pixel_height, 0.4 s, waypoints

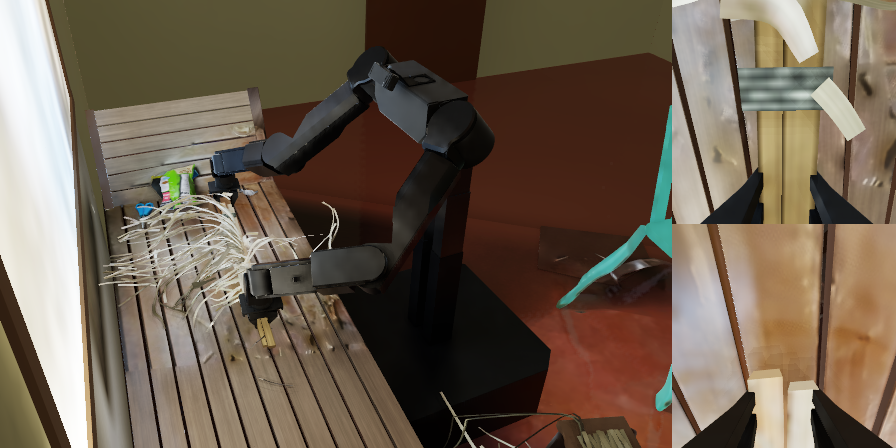R -376 1194 1848, -1 100 1, 96 0 28, 36. L -192 1143 1218, -6 99 15, 96 1 28, 26. Base. Camera 1216, 0 56 83, 100 0 0

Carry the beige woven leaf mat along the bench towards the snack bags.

R227207020499501500474 L263324068499500498484 B500500500
